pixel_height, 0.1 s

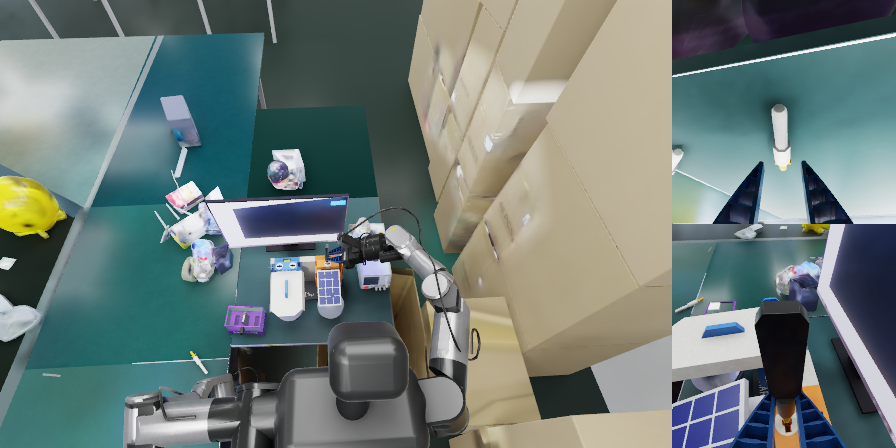R -29 1169 628, -87 49 7, 6 -4 100, 15. L -483 1410 178, -49 87 6, -13 0 -99, 28. Camera 1450, 0 83 55, 100 0 0

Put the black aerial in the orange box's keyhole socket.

R329257279500500500485 L201401041500500500501
